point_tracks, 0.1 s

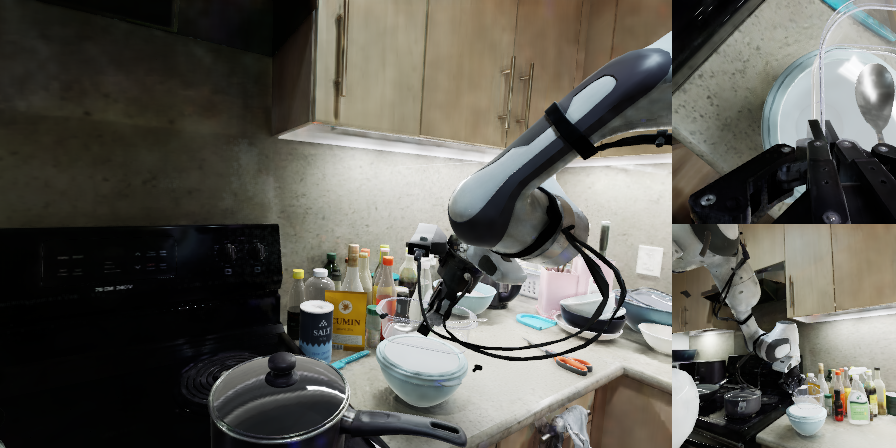R 170 198 626, -36 86 37, 35 -24 91, 4. Camera 432, 4 -99 -10
0: (456.0, 277.7, 0.581)
1: (424.2, 330.8, 0.615)
2: (425.4, 324.2, 0.636)

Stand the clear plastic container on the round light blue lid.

0: (454.8, 282.3, 0.582)
1: (423.1, 334.3, 0.618)
2: (424.2, 328.7, 0.636)
